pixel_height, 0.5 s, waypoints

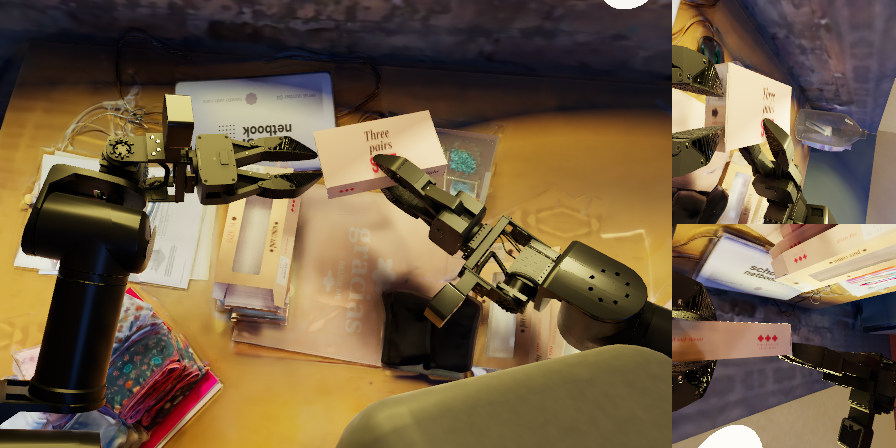R 63 672 309, -75 8 66, -2 -100 9, 34. L -34 662 307, 93 31 18, 22 -10 -97, 29. Camera 869, 0 95 31, 100 0 0

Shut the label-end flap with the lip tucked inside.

R379168198500500500497 L308165211500501503501
